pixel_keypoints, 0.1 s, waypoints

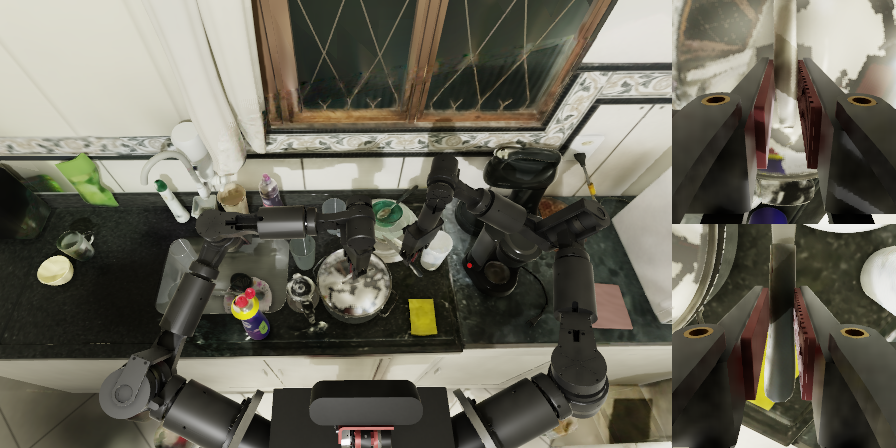R 223 107 1151, -2 48 88, 82 -49 28, 14. L 54 146 1131, 1 52 85, 44 77 -47, 13. Camera 1227, -1 -52 -86

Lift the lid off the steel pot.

R581527500571555502575550498 L519543489520575493517566488
